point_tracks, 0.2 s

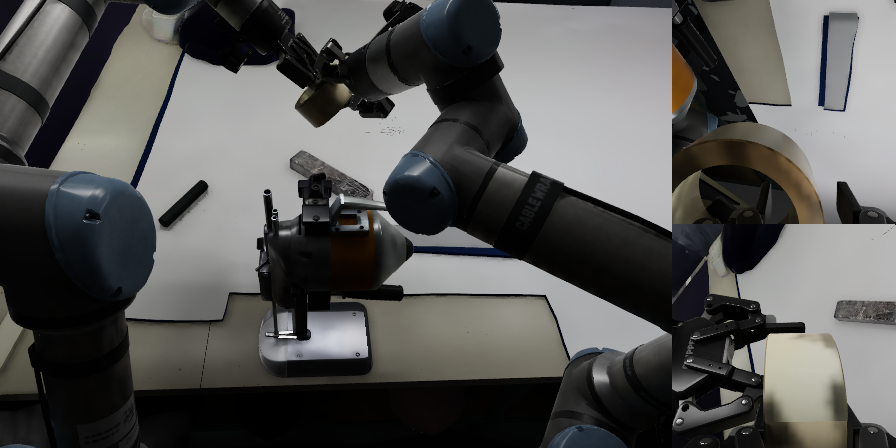R -5 -217 727, -45 -5 89, 70 60 39, 49. L -17 -246 789, 71 59 39, 10 -63 77, 48. Camera 896, 5 -65 -76
0: (371.2, 73.6, 0.620)
1: (318.2, 77.0, 0.714)
2: (347.7, 107.2, 0.740)
10: (275.5, 36.4, 0.743)
11: (328.7, 79.5, 0.816)
12: (324.4, 94.4, 0.763)

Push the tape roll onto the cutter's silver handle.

0: (372.6, 74.5, 0.620)
1: (328.2, 86.7, 0.721)
2: (340.5, 99.3, 0.732)
10: (272.0, 32.7, 0.739)
11: (325.9, 76.4, 0.812)
12: (321.2, 91.2, 0.760)
